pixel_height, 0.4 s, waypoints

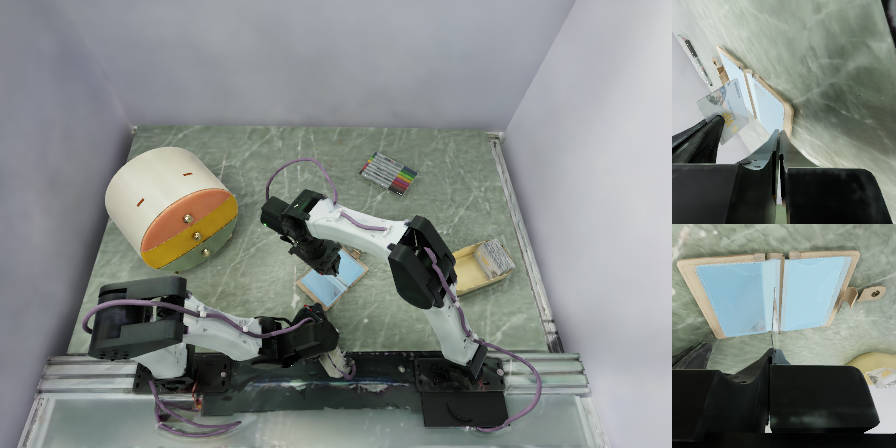R 24 877 406, 17 98 11, 64 -20 74, 1. L -4 916 322, 49 66 57, -45 75 -49, 0. Camera 948, 3 85 52, 100 -4 0

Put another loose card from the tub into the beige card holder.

R333265071507500498499 L320310032500500500500
